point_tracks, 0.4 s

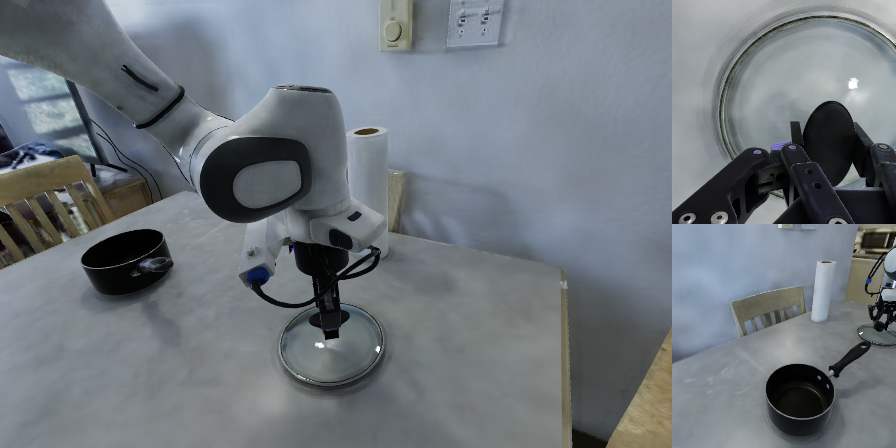R -11 155 521, 7 88 47, -14 -45 88, 37. Camera 428, -7 -88 -47
0: (322.2, 258.9, 0.465)
1: (331.5, 335.8, 0.496)
2: (327.2, 310.0, 0.546)

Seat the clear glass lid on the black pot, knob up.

0: (309.9, 233.9, 0.453)
1: (319.0, 306.0, 0.500)
2: (317.8, 297.4, 0.517)
